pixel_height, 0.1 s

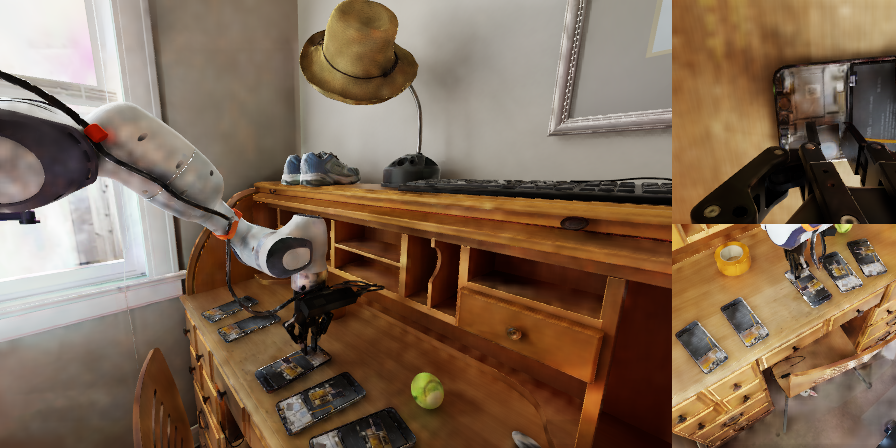R -70 444 630, -1 100 0, -83 0 -57, 20. Camera 638, 0 19 98, 100 0 0

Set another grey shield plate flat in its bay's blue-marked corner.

R307349196499497499480
